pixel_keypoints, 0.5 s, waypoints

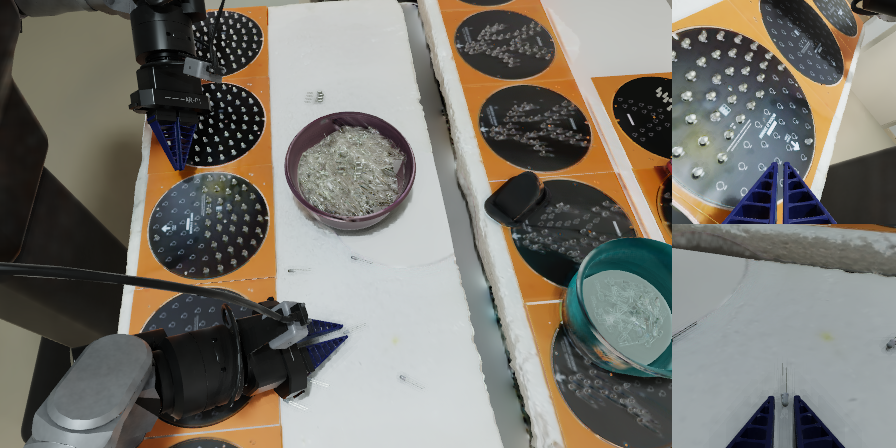R 5 151 630, 83 -13 54, 39 82 -41, 15. L -241 -92 700, 15 99 -1, -64 9 -76, 6. Camera 643, 0 -45 -89

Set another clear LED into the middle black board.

R426699510500650506508678511 L332296499338411502350411497
